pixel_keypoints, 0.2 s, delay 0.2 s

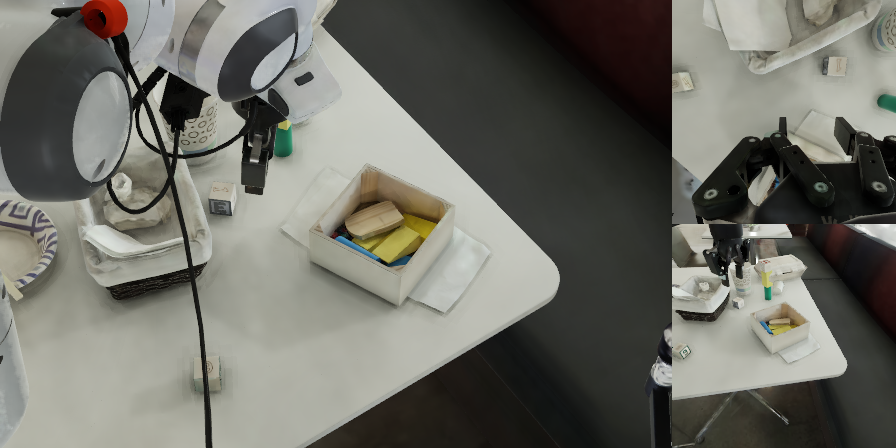R -91 -65 1351, -11 60 79, 10 -78 61, 53. Camera 1163, 0 -63 -78

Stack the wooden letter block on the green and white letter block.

R422278540400416534411348536
